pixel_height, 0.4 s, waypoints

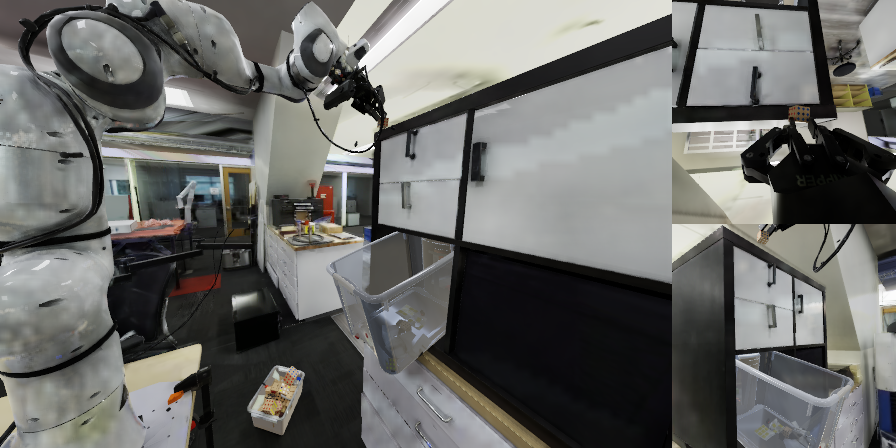R 150 -264 746, 70 52 48, -54 -6 84, 29. Camera 523, 0 15 99, 100 -1 0

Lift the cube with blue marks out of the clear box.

R396106827487499459471
